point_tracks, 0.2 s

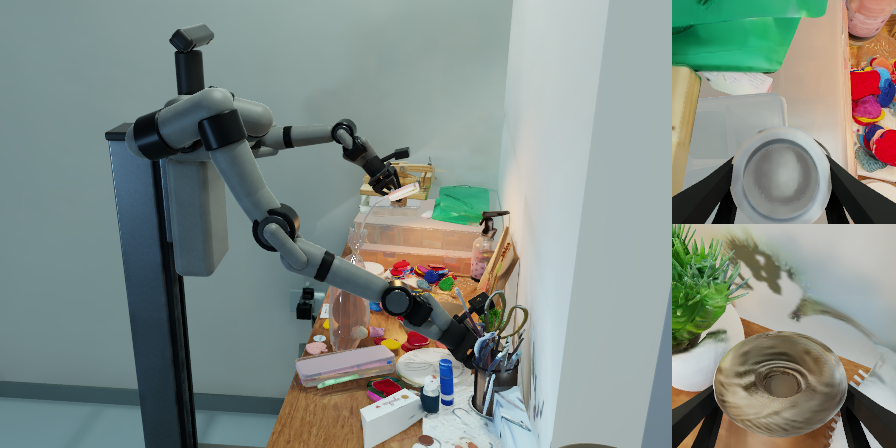R 323 280 1463, 78 48 40, 25 34 -91, 71. L 180 -82 1957, 65 74 15, -19 35 -92, 48. Camera 794, 0 -94 -34
0: (446.3, 330.5, 1.415)
1: (476.8, 343.4, 1.504)
2: (495.9, 365.1, 1.422)
10: (371.9, 163.9, 1.939)
11: (397.4, 199.2, 1.926)
12: (399.8, 191.9, 1.989)

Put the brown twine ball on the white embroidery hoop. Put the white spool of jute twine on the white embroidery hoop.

0: (444.3, 326.2, 1.409)
1: (476.3, 340.7, 1.494)
2: (493.6, 360.7, 1.416)
10: (373.2, 157.2, 1.933)
11: (398.7, 192.5, 1.921)
12: (401.2, 185.9, 1.978)
